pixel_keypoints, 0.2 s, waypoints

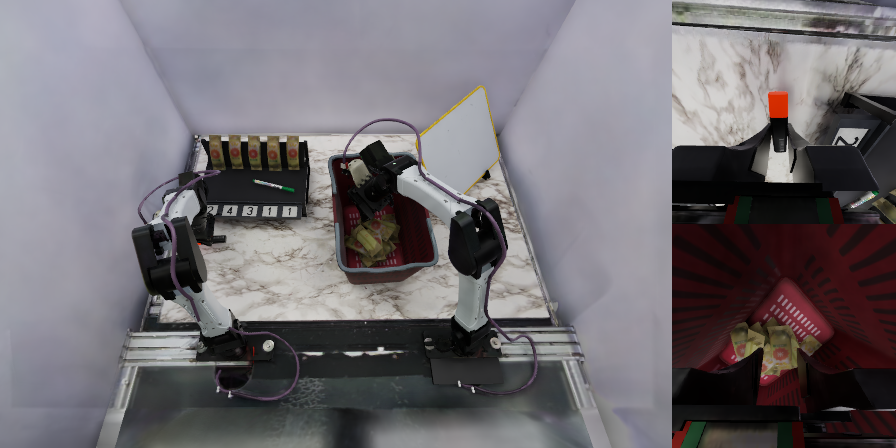R 99 -39 1011, -32 25 91, 67 -62 40, 51. L -390 45 1021, -36 45 82, -8 -89 45, 24. Camera 957, 0 -50 -87

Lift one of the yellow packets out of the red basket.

R552464506526493505539475503 L375500509375521505373536509
